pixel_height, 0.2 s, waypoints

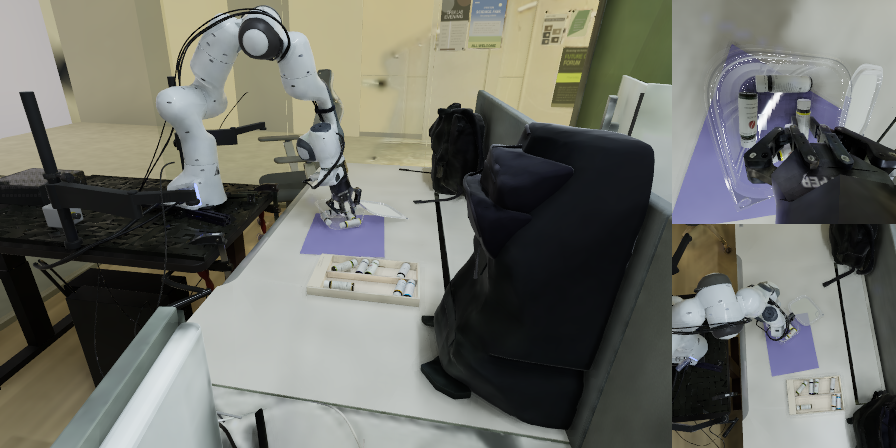R 50 549 1303, 29 95 12, 88 -31 35, 23. Camera 570, 0 41 91, 100 0 0

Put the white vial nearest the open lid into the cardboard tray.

R350215022500499500478
